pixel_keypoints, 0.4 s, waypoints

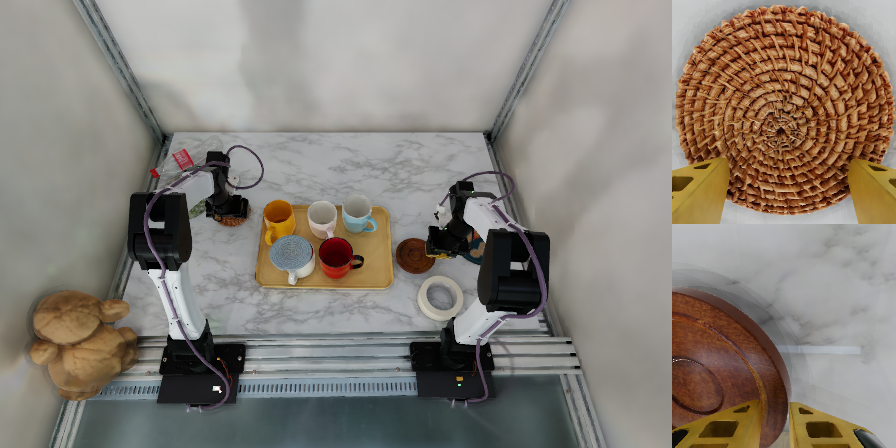R 272 84 1014, -19 52 84, 98 15 13, 14. L -315 -28 1108, -1 33 94, 100 3 0, 60. Camera 951, 0 -52 -85

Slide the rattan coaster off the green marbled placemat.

R609486432585524438593525437 L392456522415479520391478521
